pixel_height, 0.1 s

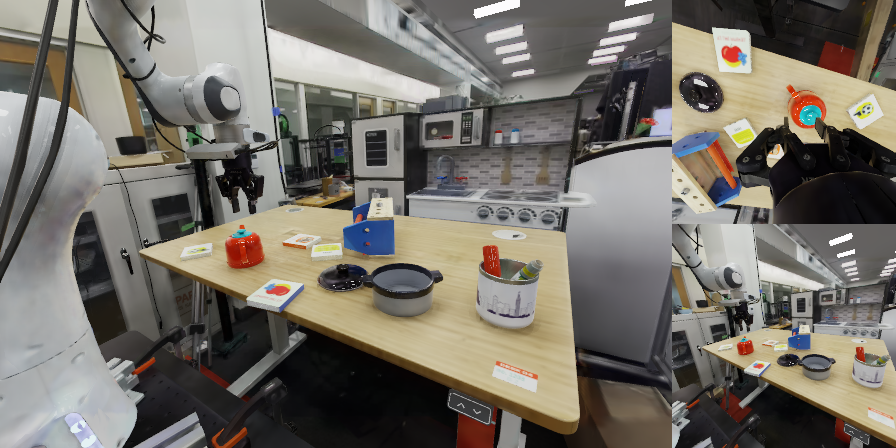R -263 166 762, -3 100 2, -93 -4 36, 52. Camera 331, -2 28 96, 100 8 0

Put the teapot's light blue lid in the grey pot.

R238208166498500496501
